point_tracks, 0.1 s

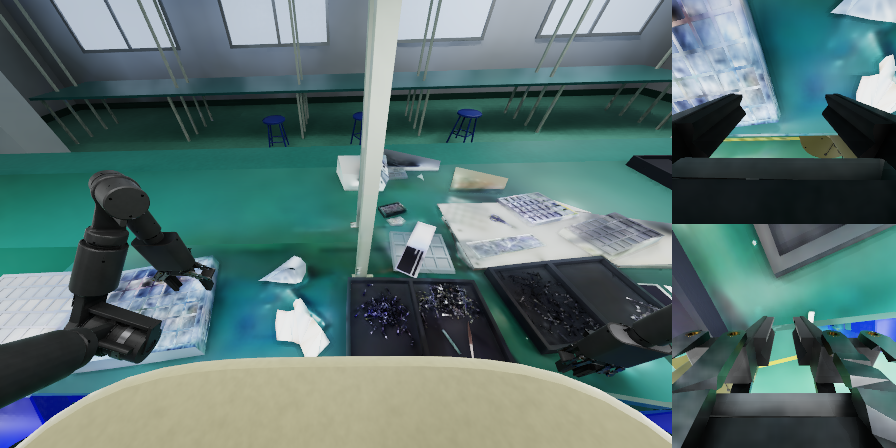R 607 373 587, 1 74 68, 96 19 -22, 21. L -402 182 646, 4 74 67, 100 -3 -3, 78. Base. Camera 746, -3 -73 -68
0: (607.5, 351.9, 0.506)
1: (561.1, 365.7, 0.591)
2: (579.7, 370.9, 0.583)
10: (173.2, 261.3, 0.566)
11: (211.9, 287.7, 0.644)
12: (178.2, 288.3, 0.647)
base: (0.000, 0.000, 0.000)

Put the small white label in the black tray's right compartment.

0: (626.8, 361.3, 0.499)
1: (576.1, 373.4, 0.586)
2: (597.9, 379.8, 0.575)
10: (173.3, 261.3, 0.566)
11: (211.9, 287.6, 0.645)
12: (178.4, 288.2, 0.647)
base: (0.000, 0.000, -0.001)
